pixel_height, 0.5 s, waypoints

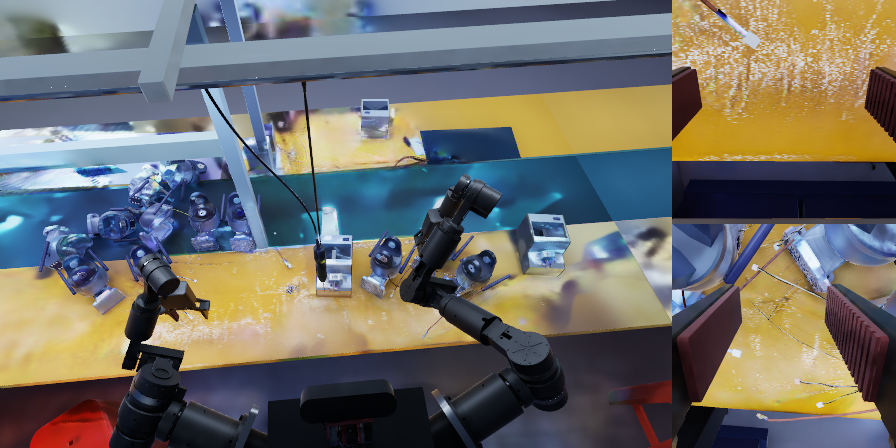R 274 1117 661, -5 99 9, 99 3 15, 48. L -499 1243 479, -1 100 -1, 100 1 8, 86. Camera 1350, -2 83 56, 100 2 0

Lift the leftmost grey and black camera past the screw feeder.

R391236257506414511502 L193318108500500500500
